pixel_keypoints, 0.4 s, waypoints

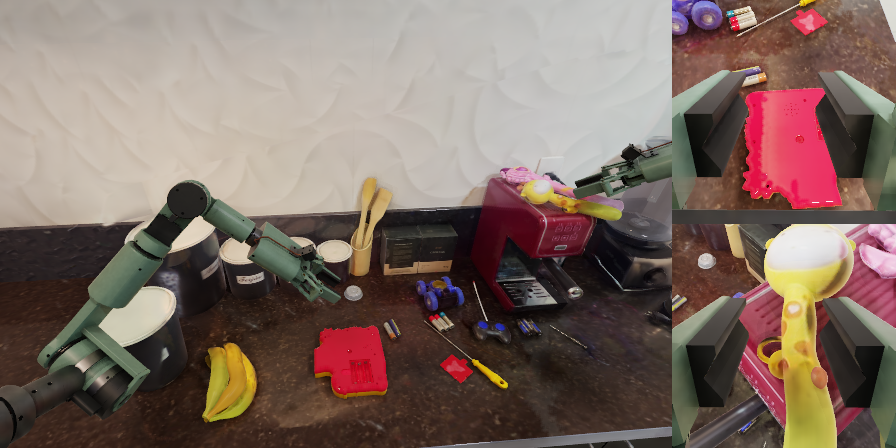R 545 -79 708, -63 29 72, 59 -42 69, 37. L -7 137 685, 75 56 35, 0 53 -85, 35. Base. Camera 690, -1 -85 -53

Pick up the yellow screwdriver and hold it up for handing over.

R809450432736503436739486446 L452552500497607504497584496 B500500499
